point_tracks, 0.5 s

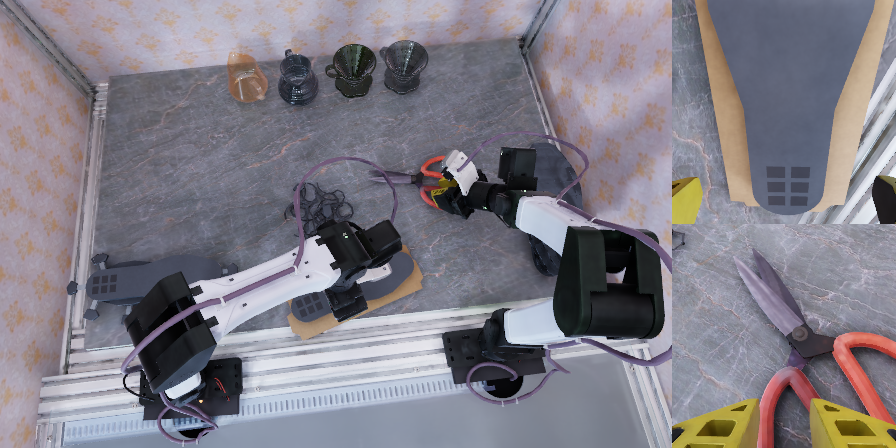R 228 -76 891, -61 -19 77, 60 -75 29, 23. L 3 122 798, -2 34 94, 41 86 -30, 83. Camera 878, -2 -33 -94
0: (488.6, 197.1, 0.799)
1: (434.4, 196.3, 0.885)
2: (444.6, 182.3, 0.897)
10: (339.3, 272.2, 0.685)
11: (348.3, 310.1, 0.782)
12: (326.8, 262.8, 0.813)

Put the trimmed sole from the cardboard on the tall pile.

0: (483.8, 201.9, 0.794)
1: (426.2, 213.7, 0.877)
2: (445.0, 185.0, 0.904)
10: (325.9, 271.3, 0.678)
11: (339.1, 311.4, 0.774)
12: (312.3, 260.5, 0.807)
